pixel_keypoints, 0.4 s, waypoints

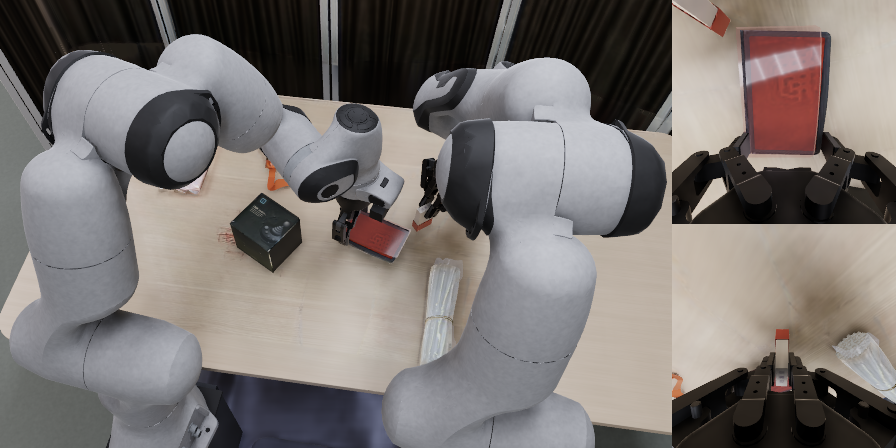R 188 -34 1223, -36 67 65, 52 73 -46, 14. L 36 2 1255, 0 53 85, -47 75 -47, 76. Camera 1106, -1 -53 -85

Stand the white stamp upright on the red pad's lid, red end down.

R574388431543453433549465438 L468408439463480451479450437
